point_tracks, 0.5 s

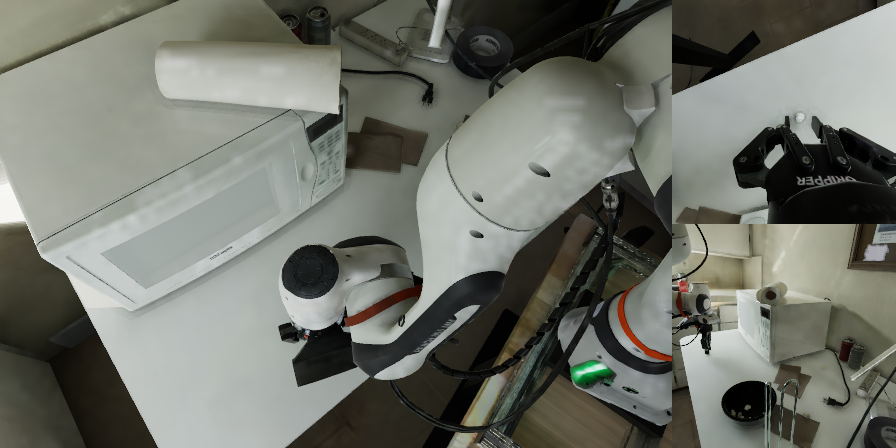R -31 208 827, 0 44 90, -95 27 -13, 44. Camera 864, 0 -45 -89
0: (317.3, 316.7, 0.720)
1: (335.7, 327.2, 0.831)
2: (303.9, 337.3, 0.823)

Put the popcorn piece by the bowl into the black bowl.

0: (317.5, 319.7, 0.733)
1: (335.2, 330.6, 0.844)
2: (304.7, 338.6, 0.838)
